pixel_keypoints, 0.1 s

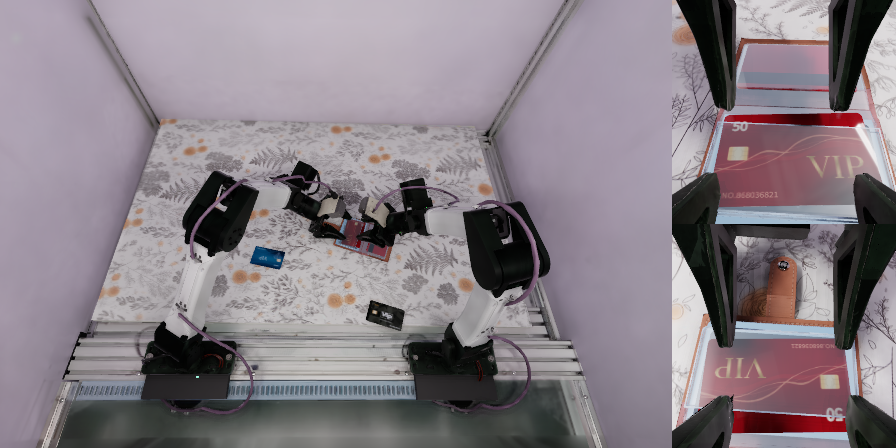R 77 12 931, -74 13 66, 26 -85 46, 55. L 25 7 950, 84 44 31, -26 83 -48, 66. Camera 850, 4 -49 -87

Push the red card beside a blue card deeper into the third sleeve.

R564502508525527509531498507 L472475500505521505511487502
